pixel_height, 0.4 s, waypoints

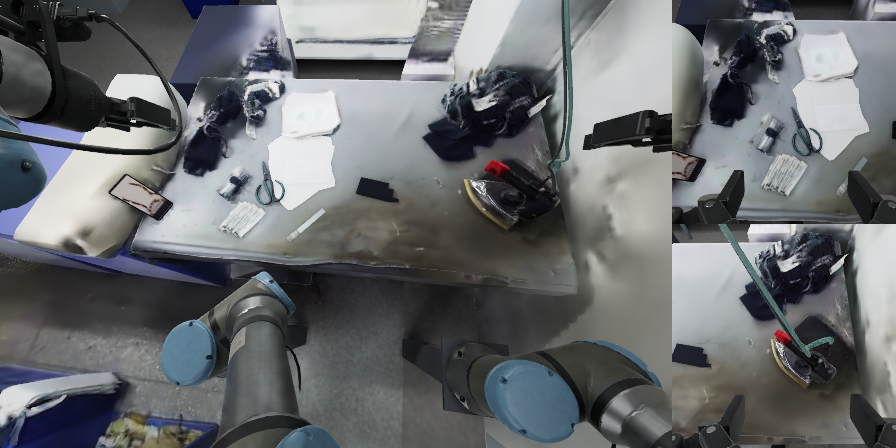R 393 337 246, 5 89 46, 99 0 -11, 88. L -348 334 325, 5 88 47, 100 -1 -9, 87. Camera 752, -7 93 37, 100 7 0

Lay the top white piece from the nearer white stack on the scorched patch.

L182132384493499500491
